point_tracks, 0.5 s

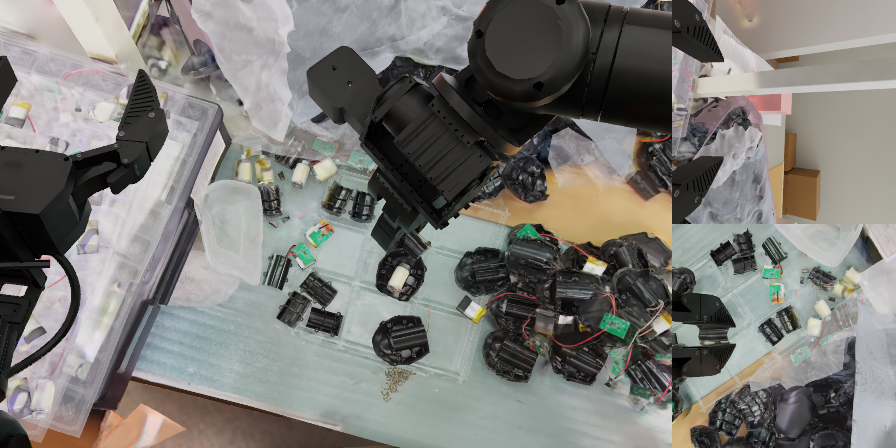R 75 4 731, -1 30 95, 76 -62 20, 21. L -212 -136 559, 9 -82 57, 99 10 -1, 108. Camera 750, 0 -30 -95
0: (418.0, 189.2, 0.617)
1: (390.1, 239.2, 0.727)
2: (417.9, 216.0, 0.735)
10: (33.4, 172.5, 0.491)
11: (158.8, 68.8, 0.558)
12: (7.8, 53.8, 0.560)

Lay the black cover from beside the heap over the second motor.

0: (417.6, 207.0, 0.614)
1: (395.8, 245.6, 0.727)
2: (413.0, 239.8, 0.729)
